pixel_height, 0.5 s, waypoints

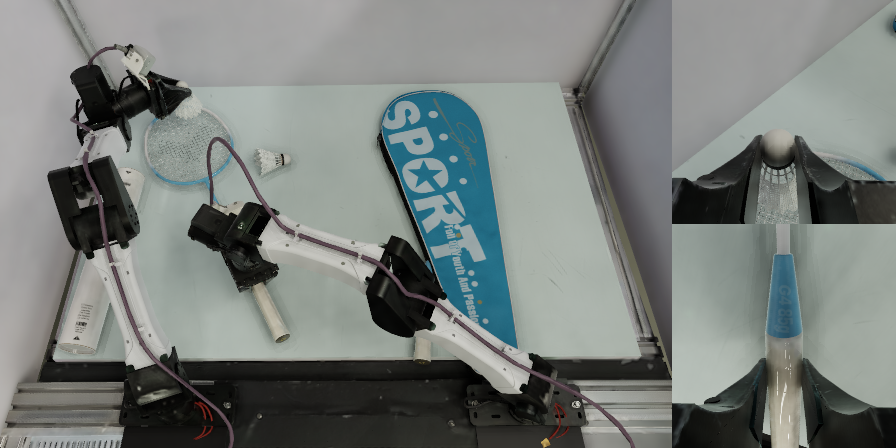R -178 912 410, -17 95 27, 89 3 46, 26. L -353 794 818, 70 8 71, 71 6 -71, 23. Camera 947, -2 86 51, 100 2 0

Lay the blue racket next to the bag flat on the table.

R257283024503502496483 L187102108498500499489
